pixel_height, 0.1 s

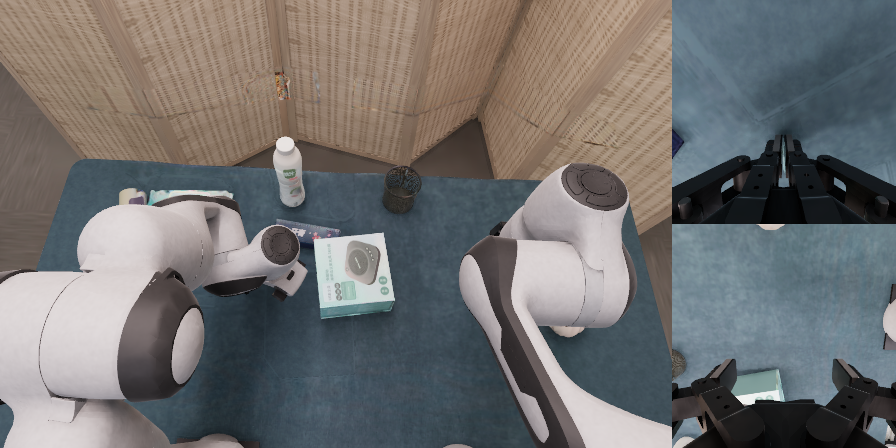R 285 746 245, 0 100 0, -5 0 -100, 85. L -178 1025 351, -29 94 17, -48 1 -87, 3. Camera 1047, 2 90 43, 100 -2 0

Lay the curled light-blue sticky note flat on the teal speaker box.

L253272025500500501497
